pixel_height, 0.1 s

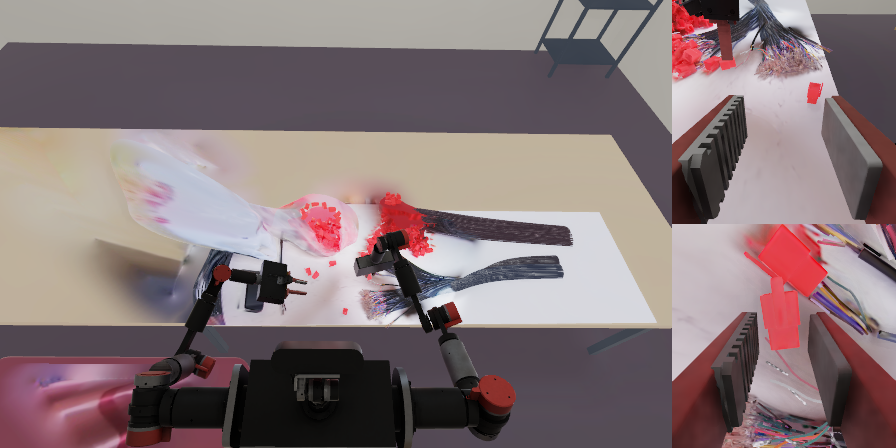R 156 1295 661, -4 99 13, 96 0 26, 23. L -100 1200 554, 92 38 0, 0 0 -100, 34. Camera 1331, 1 82 57, 100 -2 0

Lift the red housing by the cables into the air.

R370274033500499500500 L303288131500500500499
